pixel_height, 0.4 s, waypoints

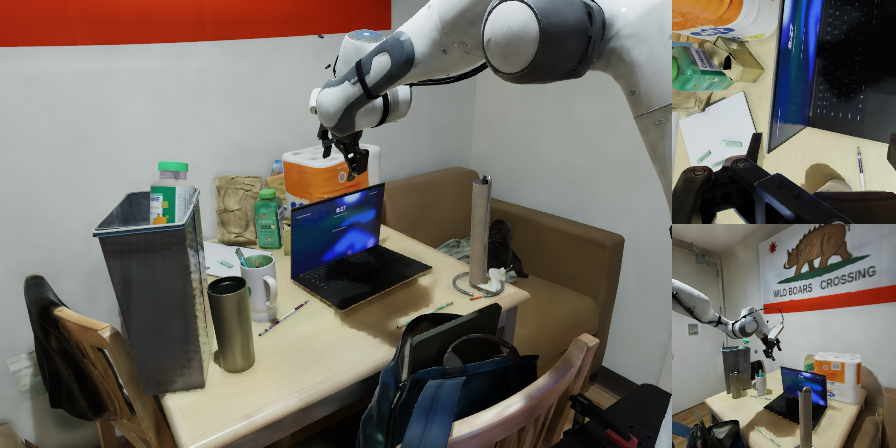R -6 272 1067, -18 85 49, 61 49 -62, 89. Camera 621, -2 36 93, 100 4 0

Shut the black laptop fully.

R334199244496499525500
